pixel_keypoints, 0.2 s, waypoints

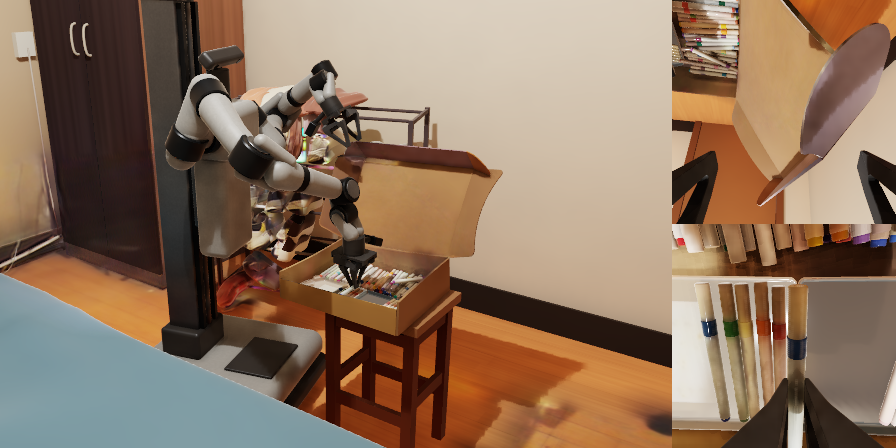R 47 154 1830, 2 92 38, 82 20 -54, 9. L 47 -242 2038, 53 84 8, 37 -31 88, 89. Camera 829, 0 -94 -34

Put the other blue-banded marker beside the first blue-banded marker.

R507523508504584506511587509
